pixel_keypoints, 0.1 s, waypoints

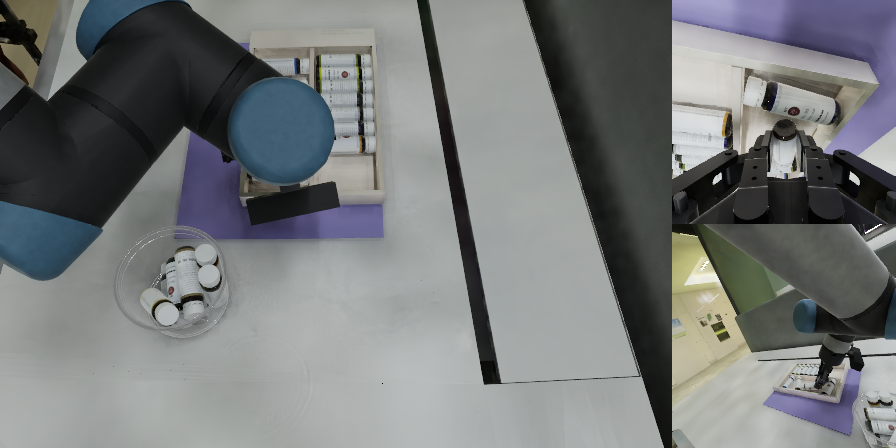R -75 -104 641, -13 -14 98, -97 21 -10, 22. Camera 566, 0 -45 -89

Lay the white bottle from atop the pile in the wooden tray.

R443378502448379500433384503
